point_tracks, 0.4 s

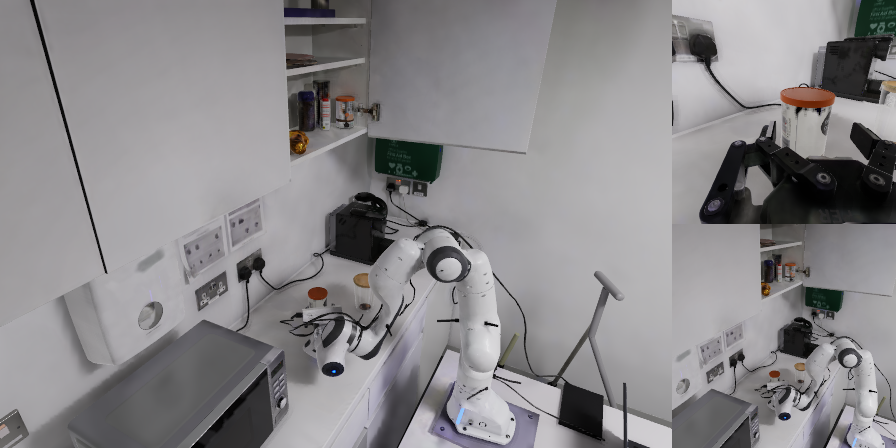R -59 310 1596, -15 -38 91, 99 -7 13, 88. Camera 1071, 0 -90 -43
0: (324.0, 325.7, 1.486)
1: (305.9, 308.0, 1.589)
2: (334.4, 305.2, 1.603)

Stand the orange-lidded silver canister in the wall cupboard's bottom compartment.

0: (321.5, 321.4, 1.529)
1: (304.1, 304.7, 1.632)
2: (331.9, 302.2, 1.646)
